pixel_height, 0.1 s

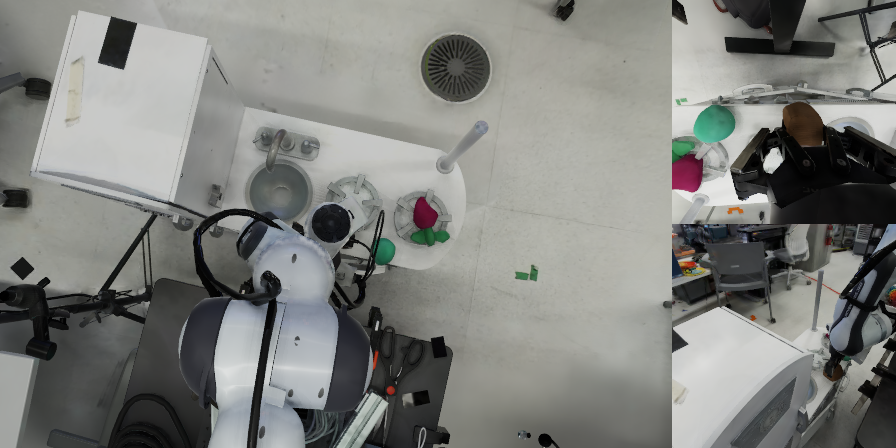R -30 1299 69, -8 100 -2, -98 -7 19, 51. Camera 1351, 0 100 8, 100 0 0

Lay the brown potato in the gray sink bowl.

R310226083504477500460
